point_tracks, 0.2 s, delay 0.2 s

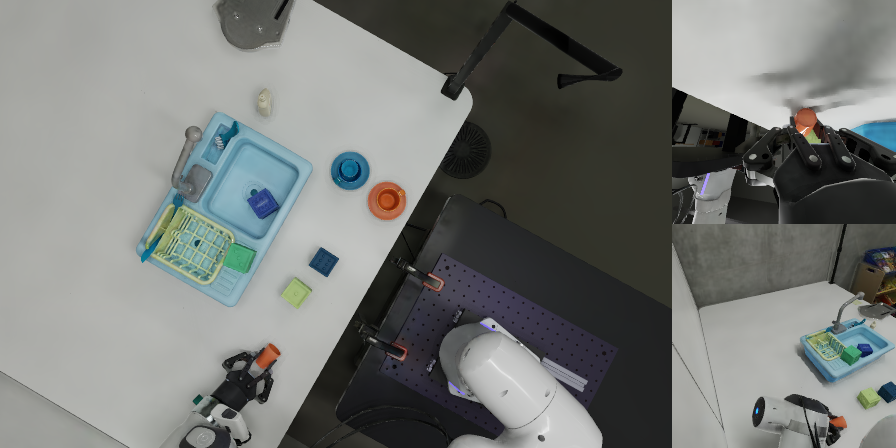R -171 329 1284, 53 -51 67, -72 -70 4, 37. Camera 1319, 1 -4 -100
0: (234.0, 393.7, 1.203)
1: (274.7, 366.1, 1.283)
2: (258.1, 349.7, 1.285)

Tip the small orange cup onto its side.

0: (233.4, 394.5, 1.204)
1: (268.7, 361.2, 1.284)
2: (262.9, 355.4, 1.284)
